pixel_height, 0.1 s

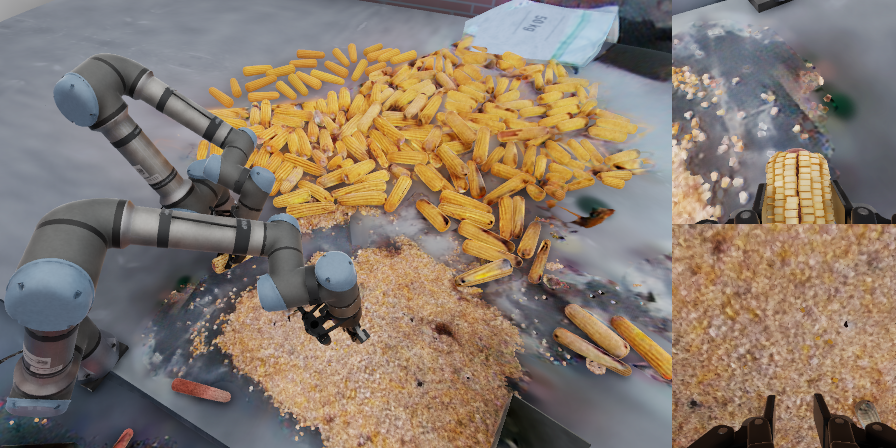R 34 946 506, 12 99 10, -60 -1 80, 33. L -351 1031 796, -46 82 -35, -60 0 80, 50. Camera 1114, 0 73 68, 100 0 0

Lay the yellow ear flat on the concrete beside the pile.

R351332169500500500499 L227261090500500500460
